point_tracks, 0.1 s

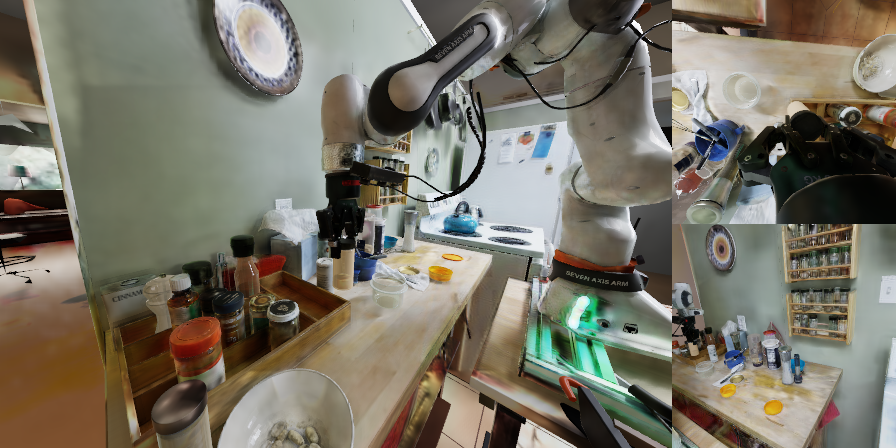R 17 59 465, 2 99 10, -64 9 -76, 49. Camera 316, 1 -98 -19
0: (343.2, 195.7, 0.452)
1: (353.1, 248.3, 0.491)
2: (333.5, 254.3, 0.438)

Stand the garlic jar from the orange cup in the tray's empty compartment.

0: (330.8, 198.1, 0.441)
1: (338.0, 252.7, 0.468)
2: (329.1, 255.9, 0.447)
